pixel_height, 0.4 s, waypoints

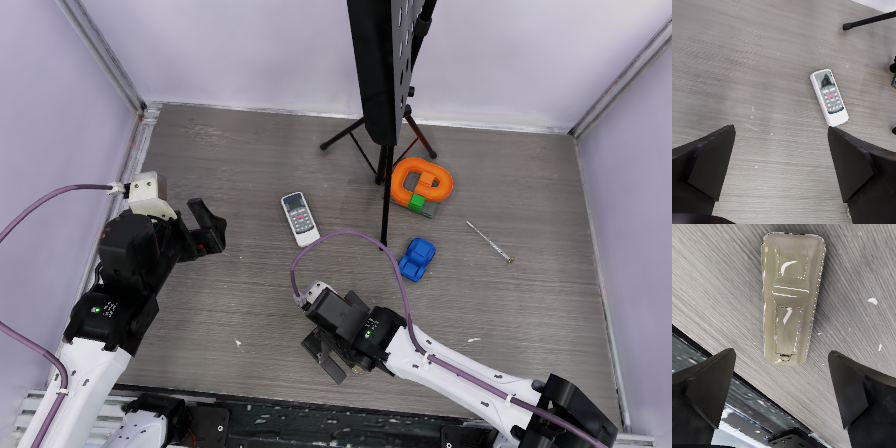R 32 836 96, -23 96 15, 68 4 73, 86. L -244 675 291, 9 48 87, 97 -26 4, 87. Camera 892, 1 92 40, 100 -1 0

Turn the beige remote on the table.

R345342069509504501501 L197224217
